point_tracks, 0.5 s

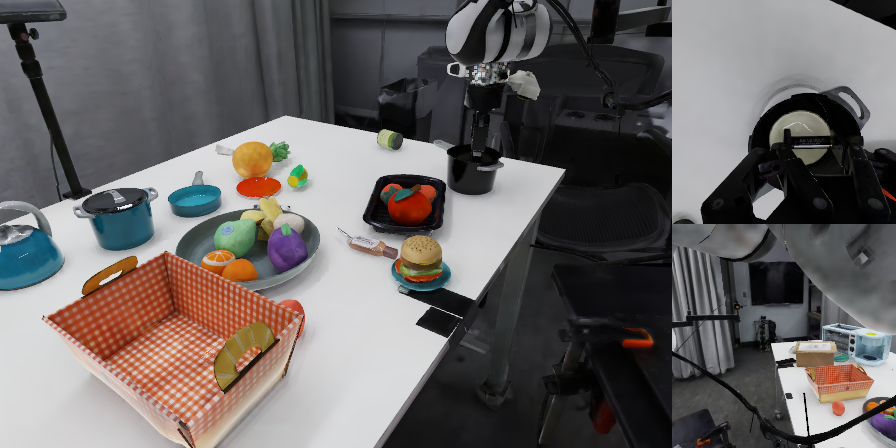R 312 -147 1023, 3 88 48, -27 47 -84, 47. Camera 458, -3 -87 -49
0: (482.9, 103.7, 0.966)
1: (476.4, 152.8, 1.052)
2: (476.1, 163.2, 0.995)

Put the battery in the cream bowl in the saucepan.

0: (478.2, 112.5, 0.982)
1: (471.5, 162.6, 1.053)
2: (471.1, 167.2, 1.030)
